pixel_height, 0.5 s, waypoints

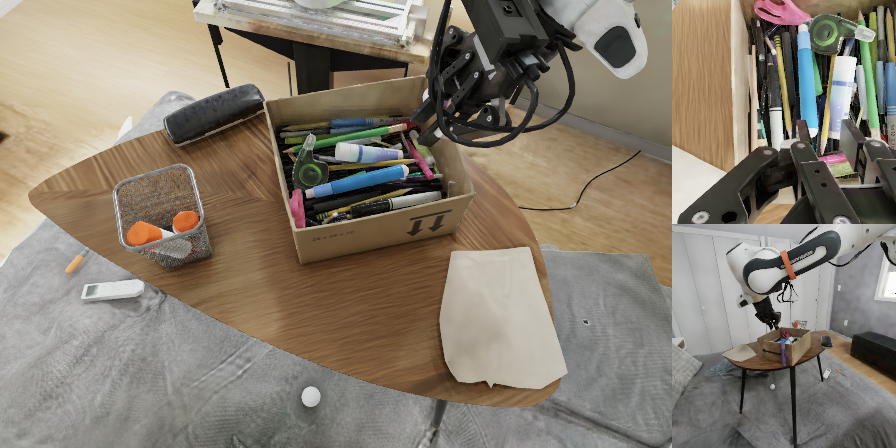R 104 395 320, -49 87 -9, -19 -1 98, 29. Camera 552, 0 90 44, 100 0 0

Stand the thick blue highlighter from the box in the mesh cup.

R391173064499499500499
